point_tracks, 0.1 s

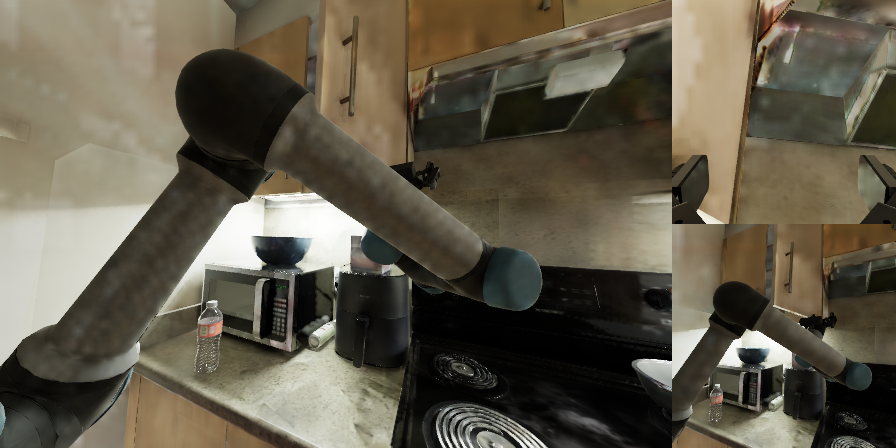R 199 -146 562, 42 -65 64, 82 -3 -57, 85. Camera 400, 4 -100 8
0: (401.1, 194.1, 0.485)
1: (391.8, 172.5, 0.592)
2: (432.3, 165.2, 0.532)

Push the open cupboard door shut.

0: (392.6, 192.3, 0.491)
1: (385.4, 172.3, 0.599)
2: (423.9, 162.4, 0.536)
